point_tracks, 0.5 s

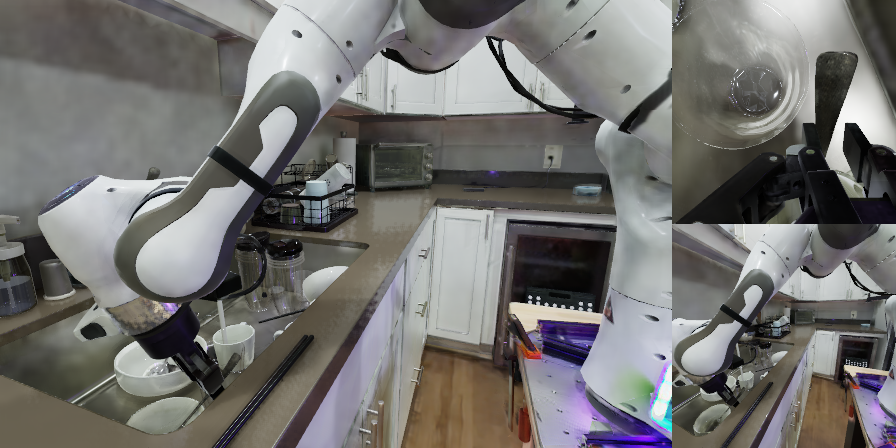R -189 253 533, 29 83 47, 73 13 -67, 23. Camera 278, 0 -97 -23
0: (173.2, 335.6, 0.476)
1: (206.2, 382.7, 0.547)
2: (219.9, 395.2, 0.518)

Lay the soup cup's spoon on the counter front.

0: (172.0, 336.0, 0.476)
1: (204.3, 382.5, 0.548)
2: (218.0, 395.6, 0.519)
